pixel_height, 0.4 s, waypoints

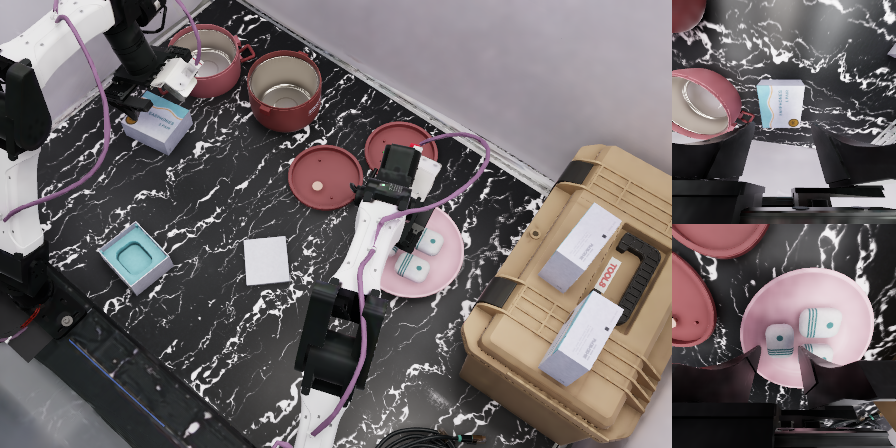R 128 1088 536, 21 91 37, 87 -1 -49, 58. L -317 1017 779, 27 95 -15, -47 -1 -88, 91. Camera 1131, 3 89 45, 100 -3 0

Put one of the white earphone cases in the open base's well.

R388238024501497501499 L150097114500500500501
